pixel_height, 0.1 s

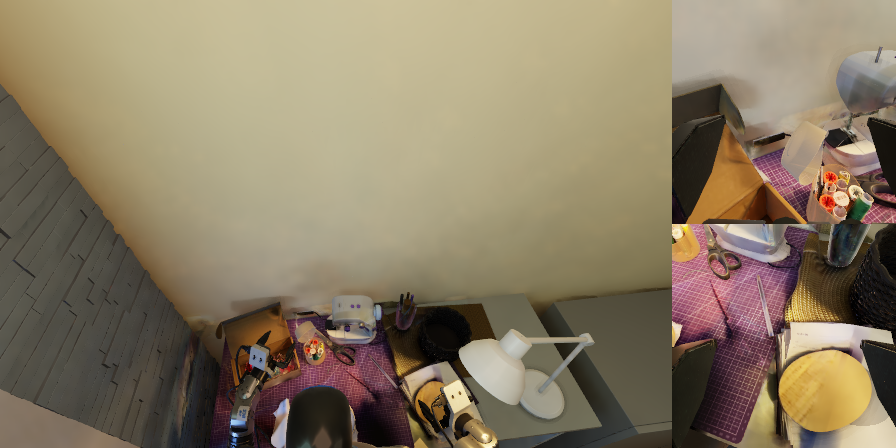R 230 923 260, -37 58 73, 91 5 42, 82. L -192 919 416, 40 6 91, 91 -4 -40, 82. Camera 1122, -2 72 69, 100 3 0

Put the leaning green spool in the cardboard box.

L295335202499501501500
